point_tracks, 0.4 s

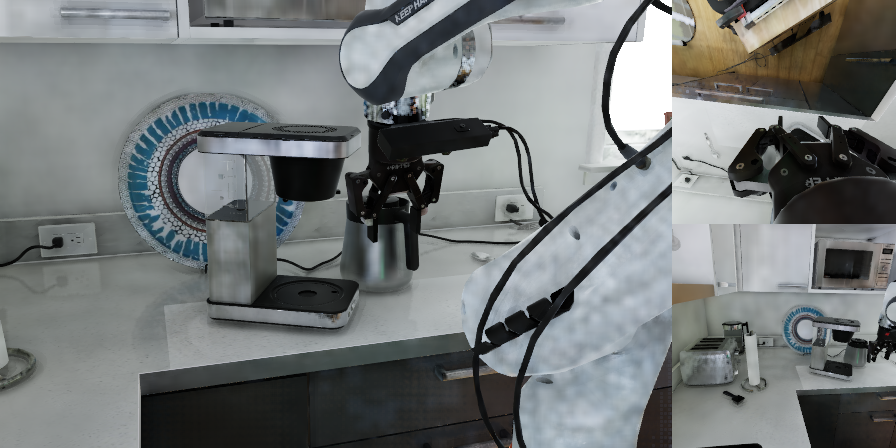R 84 11 922, 2 91 41, -92 17 -34, 63. Camera 464, 0 -97 -25
0: (396.0, 151.6, 0.873)
1: (419.6, 226.4, 0.937)
2: (368.0, 236.6, 0.908)

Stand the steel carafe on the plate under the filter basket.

0: (411.0, 155.2, 0.929)
1: (430.7, 218.4, 1.008)
2: (380.9, 227.9, 0.987)
